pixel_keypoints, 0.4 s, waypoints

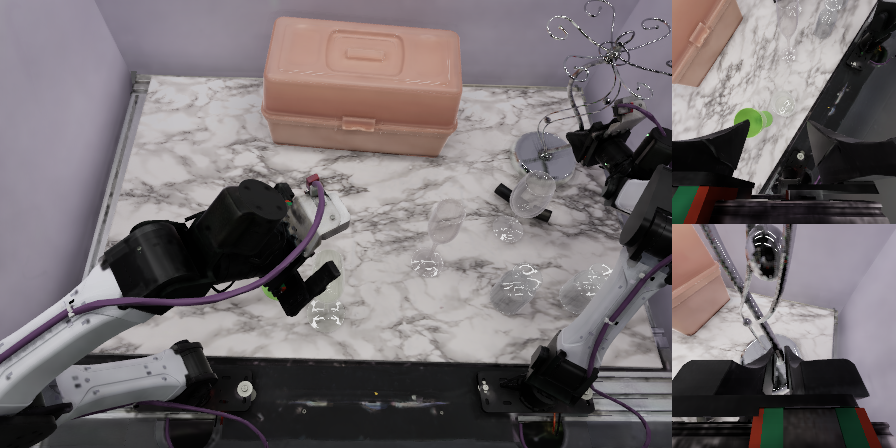R 518 -196 1074, -29 -75 59, 96 -25 15, 11. L -44 50 711, 63 -6 78, 50 79 -35, 91. Camera 936, 3 -49 -87

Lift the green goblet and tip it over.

R780409467740353470748350469 L405568500490602499451504501
